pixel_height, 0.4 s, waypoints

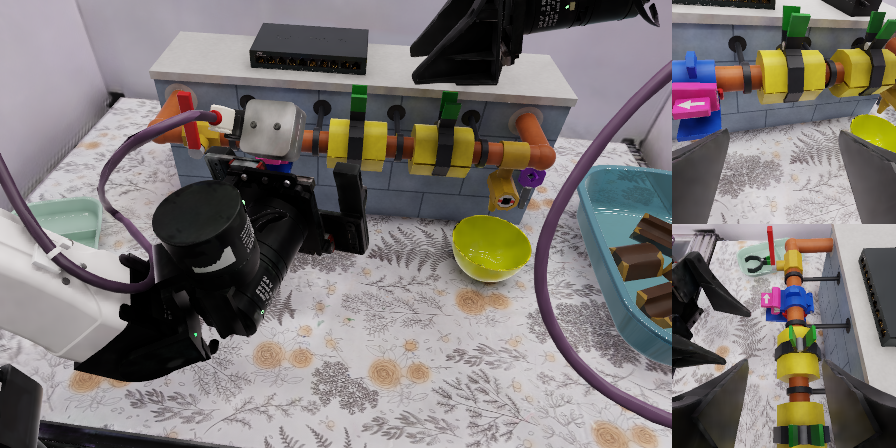R 98 196 462, -97 22 7, 8 2 100, 63. L -6 309 384, 33 -10 94, 93 -14 -34, 92. Camera 519, 3 69 72, 100 -4 0

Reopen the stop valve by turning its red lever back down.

R423055324500500500501 L255214179491503517465
